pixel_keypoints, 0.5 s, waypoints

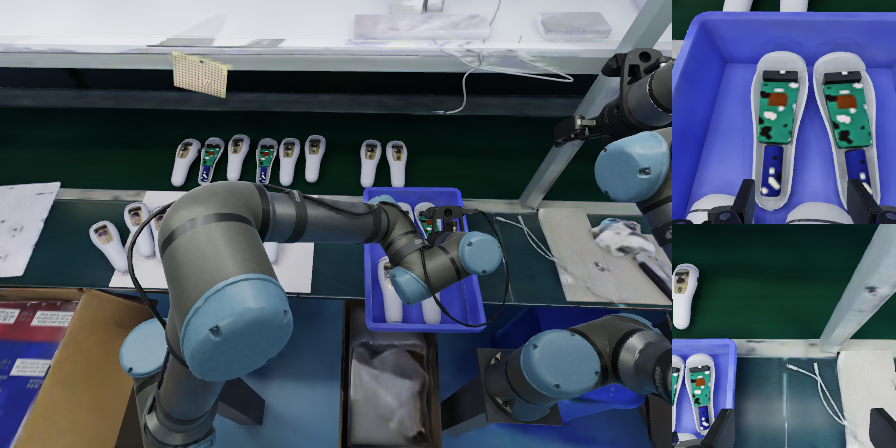R 480 -159 742, 2 12 99, 100 2 -3, 87. L 225 50 970, -9 -3 100, 100 -4 9, 64. Camera 953, -2 -55 -83

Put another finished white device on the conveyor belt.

L581604450578591461544585448
